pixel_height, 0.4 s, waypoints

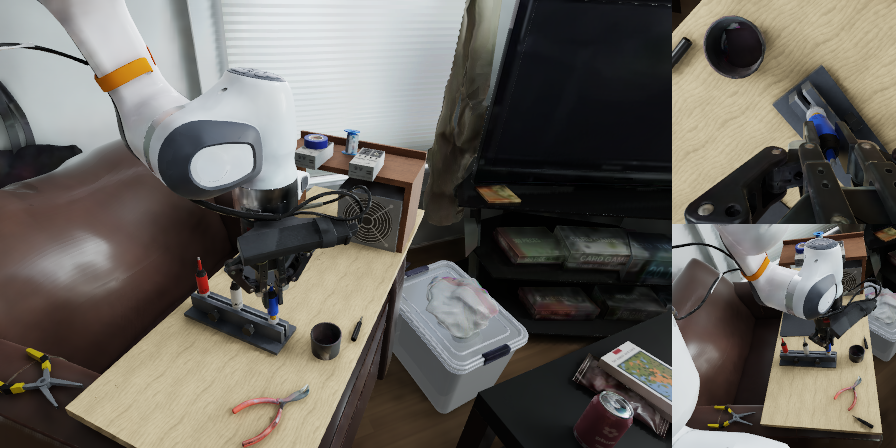R -87 427 465, 0 100 0, -90 0 -43, 20. Camera 744, 2 52 85, 100 -4 0

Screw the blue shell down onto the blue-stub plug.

R272303306500500500481
